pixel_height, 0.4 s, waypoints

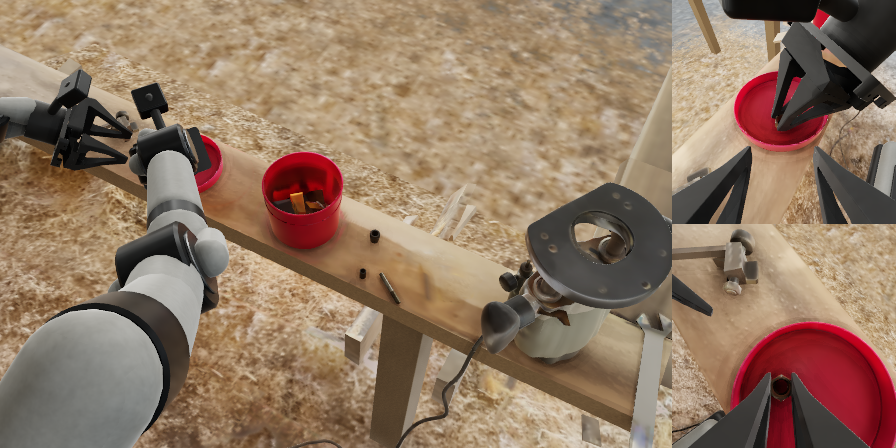R -262 902 759, -28 77 57, 90 0 44, 15. L -325 862 758, 88 47 2, 3 -1 -100, 47. Camera 921, 0 82 58, 100 0 0

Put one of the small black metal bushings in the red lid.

R167162020500500500515 L122145059500500500501
